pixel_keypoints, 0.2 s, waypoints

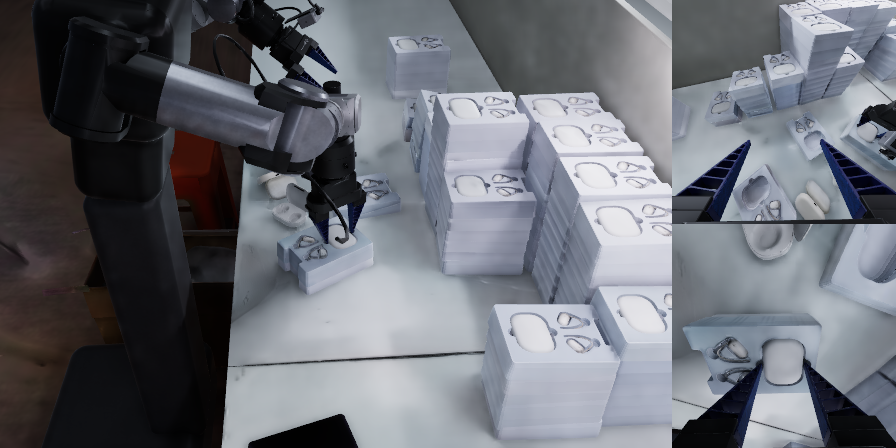R 5 20 1368, 1 78 62, 82 -36 44, 62. L -16 -332 1487, 81 55 22, -21 62 -76, 103. Camera 935, 0 -78 -62

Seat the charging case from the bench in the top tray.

R502433490485515490520492492
